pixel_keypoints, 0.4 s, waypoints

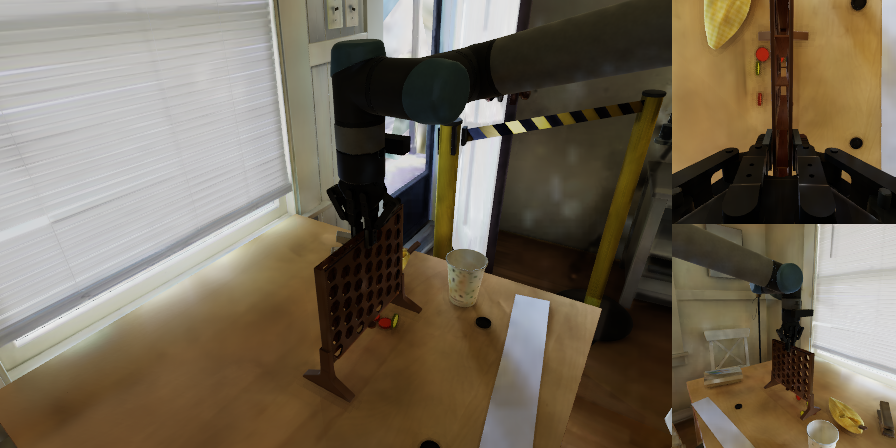R 47 19 713, 6 88 47, 81 23 -54, 15. Camera 633, -6 -88 -47

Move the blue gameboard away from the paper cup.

R434456370440562377449567386
